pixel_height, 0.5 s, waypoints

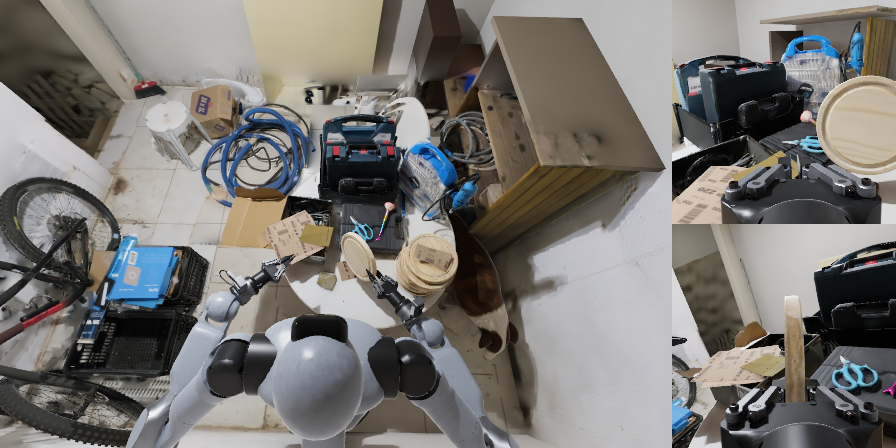R 146 1053 286, -56 25 79, 82 23 52, 19. L -142 1022 328, 71 26 66, 68 0 -73, 8. Camera 1247, 2 91 41, 100 -2 0

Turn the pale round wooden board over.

R366266204531492467481 L283253237503491499501
